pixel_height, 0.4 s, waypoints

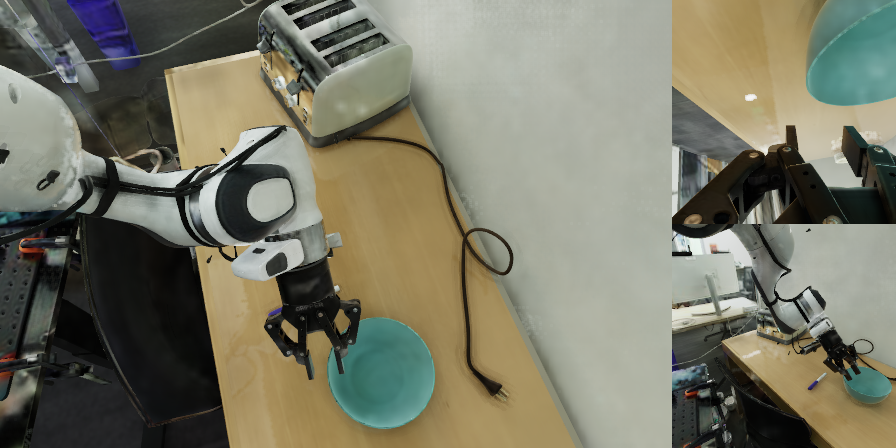R -12 670 110, 21 64 -74, 98 -15 15, 40. Camera 804, 0 89 46, 100 0 0

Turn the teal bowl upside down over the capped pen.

R329381066499504498499
